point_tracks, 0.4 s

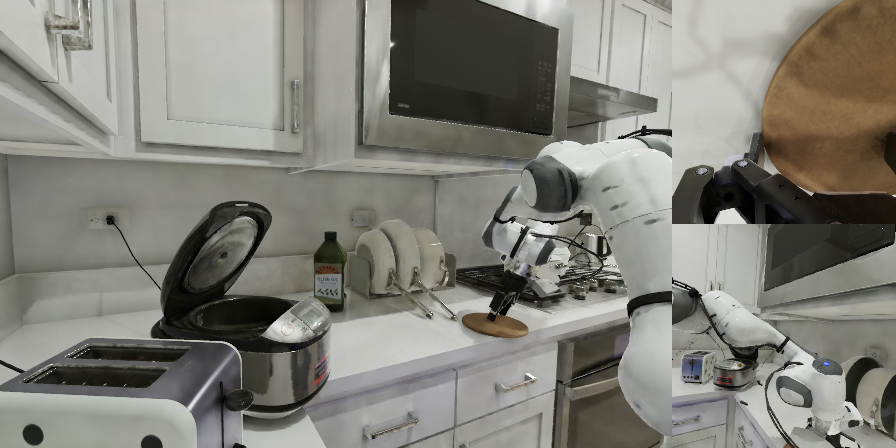R 520 305 1058, -28 92 27, -74 -2 -68, 86. Camera 392, 1 -100 -8
0: (511.8, 285.9, 1.025)
1: (502.5, 315.2, 1.094)
2: (489.3, 320.9, 1.022)

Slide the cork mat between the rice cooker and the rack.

0: (509.7, 292.5, 0.978)
1: (505.9, 324.7, 1.037)
2: (487.1, 329.8, 0.978)
